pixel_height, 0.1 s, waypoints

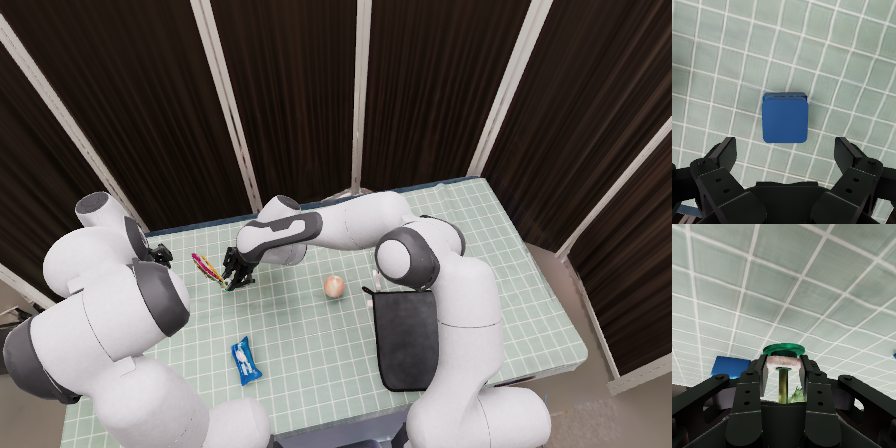R -325 1084 549, -60 74 -32, 54 8 -84, 28. L -524 1017 538, 1 100 0, -89 1 -45, 85. Camera 1160, -1 82 57, 100 1 0

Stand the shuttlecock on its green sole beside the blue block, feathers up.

R217280054483508515472 L151274143499500500501
